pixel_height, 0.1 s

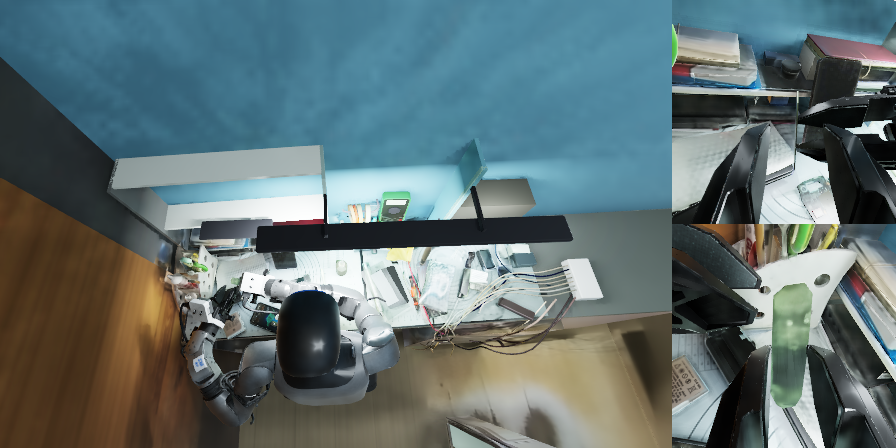R -283 890 225, -90 37 23, 18 -17 97, 20. L -309 865 198, 26 20 95, 95 -25 -21, 29. Camera 1046, 0 91 42, 100 1 0

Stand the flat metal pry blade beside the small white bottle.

R242283155500500500480 L232282187499500499499
